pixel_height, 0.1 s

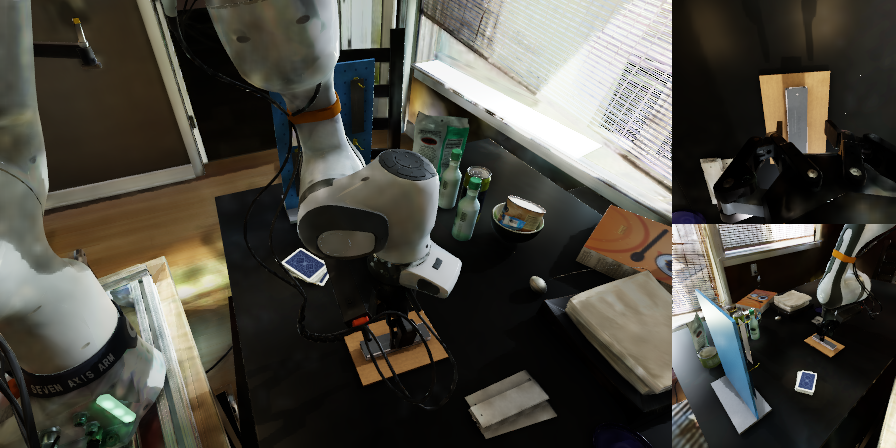R 80 571 379, 0 100 1, -27 -1 96, 62. Camera 626, -2 65 76, 100 2 0

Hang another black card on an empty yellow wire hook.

R387335041498496500499
